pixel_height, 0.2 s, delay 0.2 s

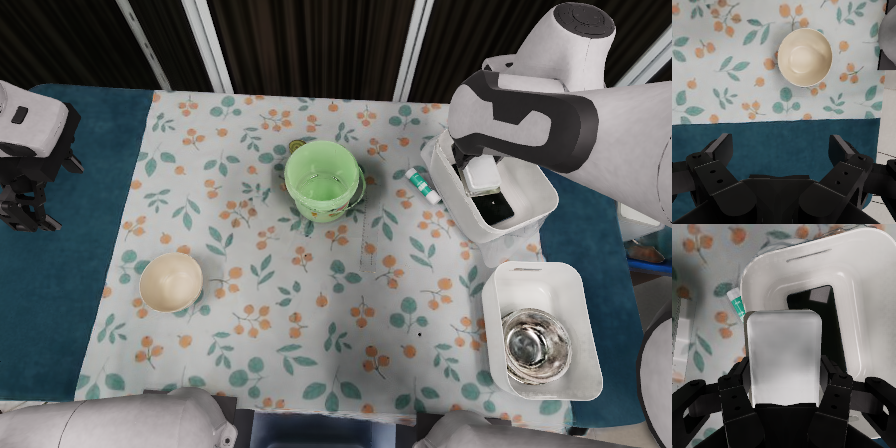R 283 674 404, -2 100 3, 98 2 19, 56. L -375 550 261, -1 100 -5, -9 -5 -100, 85. Camera 838, 2 93 37, 100 -2 0

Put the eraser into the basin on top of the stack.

R488152129496477497460 L064196288500500500501
